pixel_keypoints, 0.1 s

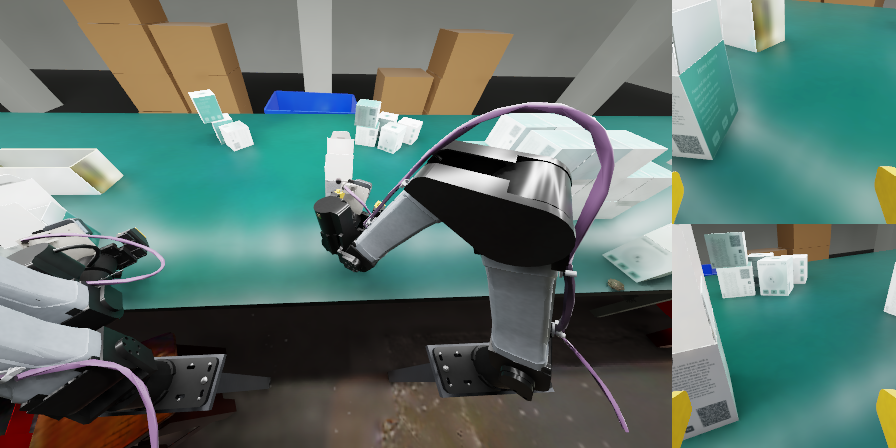R 71 -72 540, 41 -65 64, 91 35 -23, 92. L -554 48 449, -62 -45 65, 78 -47 42, 92. Camera 466, 2 -65 -76

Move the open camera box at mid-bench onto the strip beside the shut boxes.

R492507521491459526529475519 L242589482284520485217562471
